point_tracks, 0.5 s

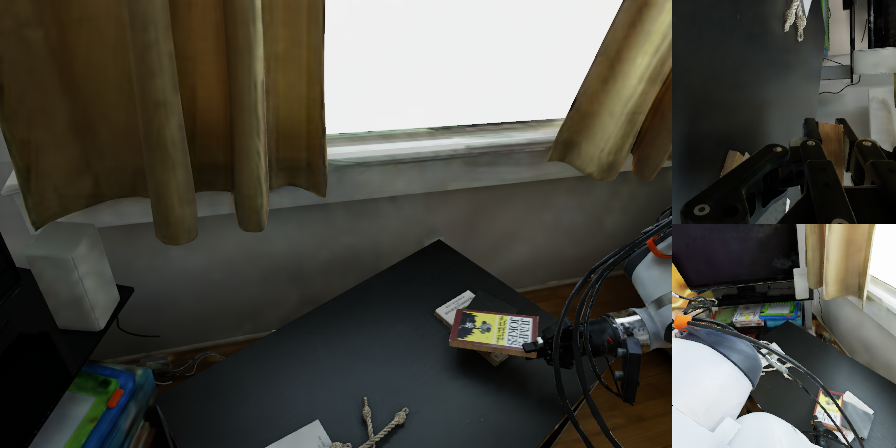R 406 267 942, -97 23 10, -25 -83 -49, 17. Camera 862, 6 -79 -60
0: (588.4, 339.5, 0.929)
1: (530.0, 357.2, 0.951)
2: (529.3, 345.1, 0.933)

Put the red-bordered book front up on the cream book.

0: (579.5, 317.7, 0.938)
1: (518.1, 321.9, 0.986)
2: (517.4, 314.4, 0.979)
